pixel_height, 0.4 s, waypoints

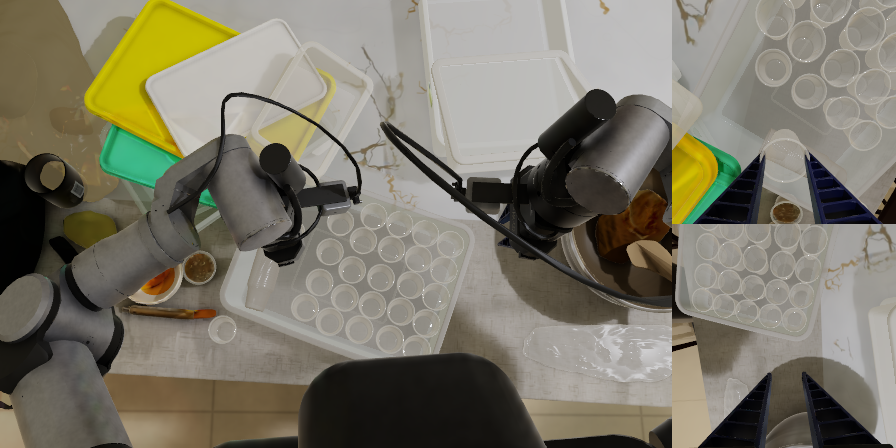R 240 899 206, -26 96 -8, 10 11 99, 33. L -71 965 218, 17 98 5, 25 1 -97, 40. Camera 1068, 0 97 23, 100 0 0

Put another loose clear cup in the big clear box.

R502232169500500500499 L306227086499505501498
